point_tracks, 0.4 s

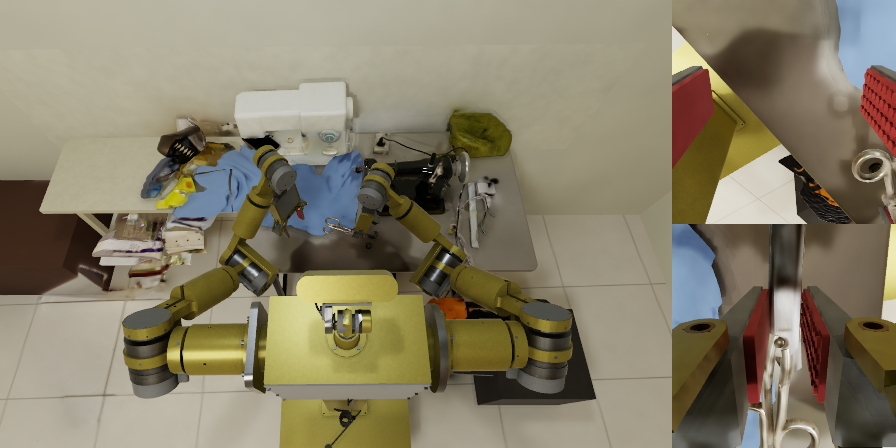R 68 25 1361, -14 44 88, -15 87 -46, 16. L -135 6 1322, 11 49 86, 58 -74 35, 69. Camera 1335, -1 -46 -89
0: (363.9, 214.7, 1.254)
1: (357.2, 226.9, 1.369)
2: (355.9, 236.5, 1.352)
10: (285.5, 206.0, 1.218)
11: (302.0, 215.7, 1.337)
12: (285.0, 236.3, 1.307)

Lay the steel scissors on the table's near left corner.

0: (357.2, 214.1, 1.246)
1: (350.7, 227.8, 1.358)
2: (349.5, 233.2, 1.349)
10: (320.7, 199.9, 1.208)
11: (331.1, 208.9, 1.329)
12: (323.6, 231.1, 1.294)
